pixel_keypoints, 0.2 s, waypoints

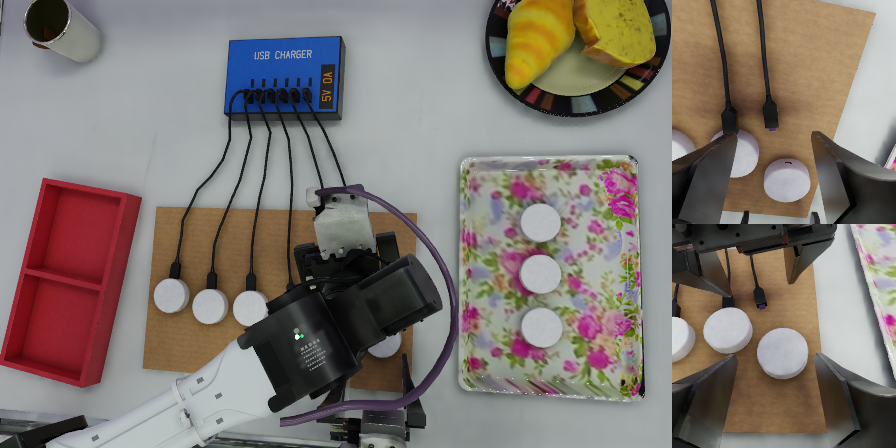R 50 172 639, 6 -95 32, 99 2 -13, 65. L 34 77 656, 13 -33 94, 97 -17 -19, 60. Camera 705, -19 -11 -98

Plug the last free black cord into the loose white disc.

R538849499511688498582700497 L515646497554567498491588499
